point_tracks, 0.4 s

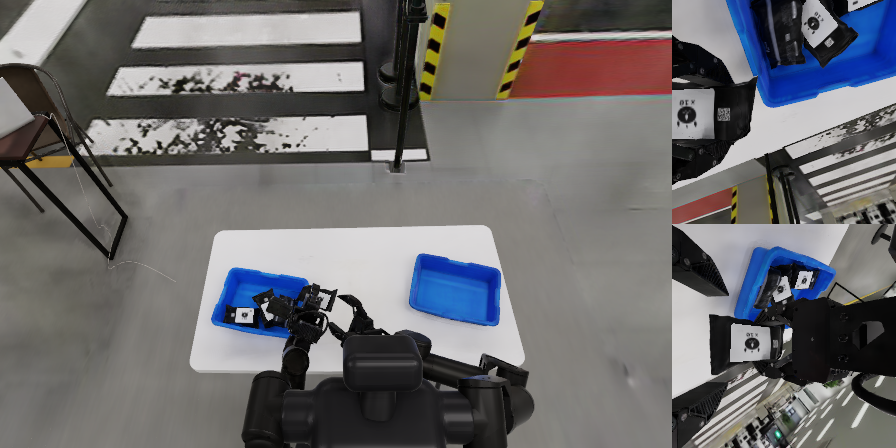R -12 282 1361, -67 -38 64, 32 -92 -20, 98. L -83 245 1396, 2 -23 97, 37 -90 -22, 57. Camera 1451, -3 -57 -82
0: (357.6, 326.7, 1.284)
1: (326.9, 322.8, 1.373)
2: (338.0, 292.1, 1.349)
10: (309.0, 309.7, 1.279)
11: (316.0, 285.0, 1.387)
12: (308.1, 304.2, 1.404)

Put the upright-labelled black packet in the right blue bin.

0: (347.0, 316.9, 1.317)
1: (317.8, 313.9, 1.406)
2: (328.0, 283.8, 1.382)
10: (309.2, 309.7, 1.279)
11: (314.8, 288.3, 1.390)
12: (309.6, 300.9, 1.401)
